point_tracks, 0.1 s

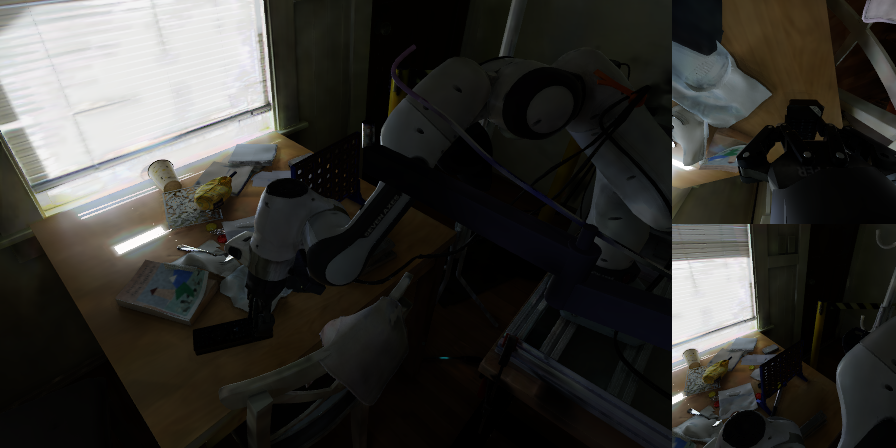R -171 218 870, -26 82 52, 31 58 -76, 49. Camera 784, 1 -77 -63
0: (264.5, 285.3, 0.808)
1: (252.1, 315.2, 0.896)
2: (257.4, 340.4, 0.844)

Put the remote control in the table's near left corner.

0: (245.4, 297.7, 0.778)
1: (236.2, 332.8, 0.854)
2: (237.6, 344.1, 0.833)
